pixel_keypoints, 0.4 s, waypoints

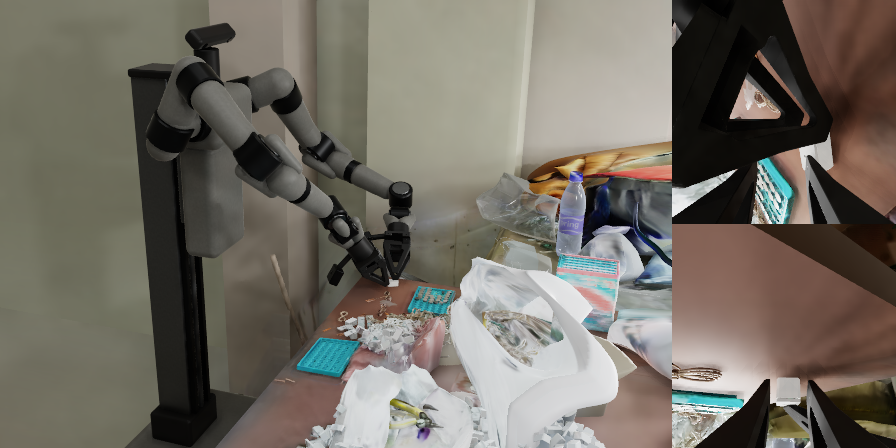R 119 140 1955, 56 73 38, -18 -34 92, 22. L 148 121 1952, -10 82 -56, 7 57 82, 30. Camera 819, 0 -94 -34

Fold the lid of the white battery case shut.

R519527497548585496543572500 L563504502560569500560555503
